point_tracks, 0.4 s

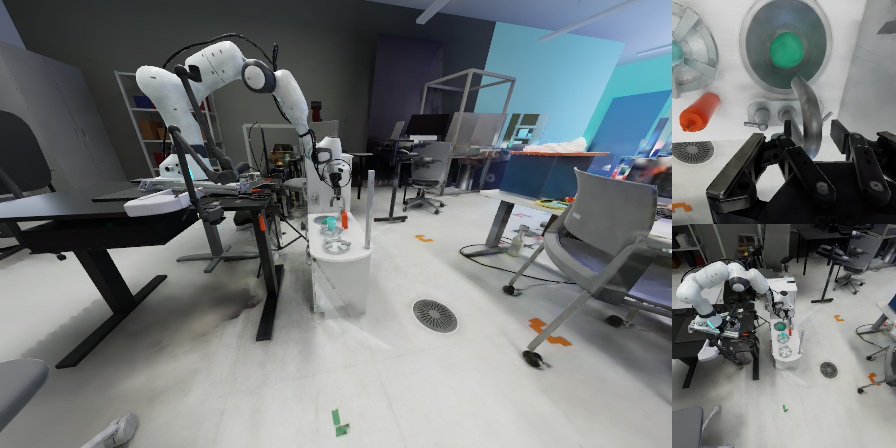R 7 -166 1164, 7 83 56, -23 -53 81, 49. Camera 453, 0 -92 -39
0: (335.8, 178.5, 1.097)
1: (338.5, 199.5, 1.136)
2: (335.9, 194.9, 1.192)

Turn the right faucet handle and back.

0: (335.8, 177.8, 1.095)
1: (338.4, 198.9, 1.133)
2: (335.8, 194.4, 1.189)
